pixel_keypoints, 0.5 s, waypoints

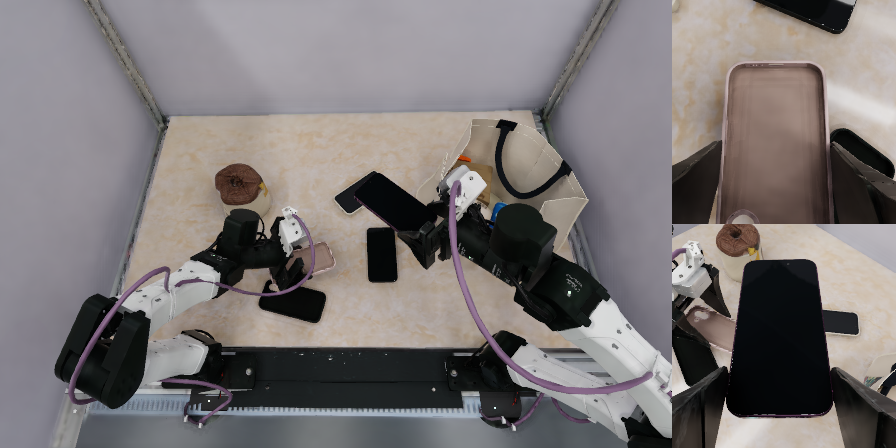R 141 -7 715, -68 -49 55, 71 -63 31, 72. L -75 83 955, 82 -2 57, 37 78 -51, 75. Camera 955, -4 -49 -87

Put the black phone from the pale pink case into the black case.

R645543488571504500604464493 L447554511493536543468508520
